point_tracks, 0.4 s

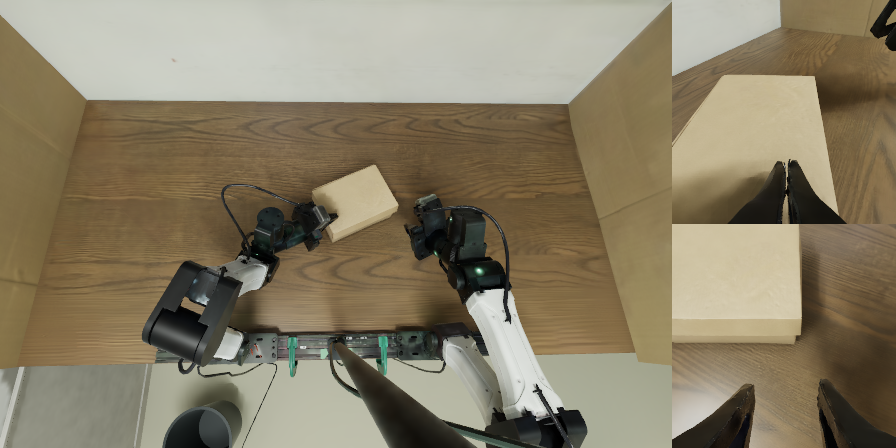R 192 1 784, -34 -37 86, 89 -41 17, 35. L -7 -16 819, 85 -35 40, 46 85 -23, 0. Camera 903, 3 -32 -95
0: (445.7, 245.5, 0.681)
1: (404.9, 228.9, 0.780)
2: (424.1, 219.6, 0.789)
10: (290.6, 234.7, 0.771)
11: (335.0, 220.9, 0.817)
12: (331.3, 214.2, 0.821)

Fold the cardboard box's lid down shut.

0: (445.7, 245.4, 0.681)
1: (404.8, 229.0, 0.780)
2: (424.1, 219.6, 0.789)
10: (280.7, 238.7, 0.760)
11: (330.2, 231.3, 0.800)
12: (319.1, 210.4, 0.814)
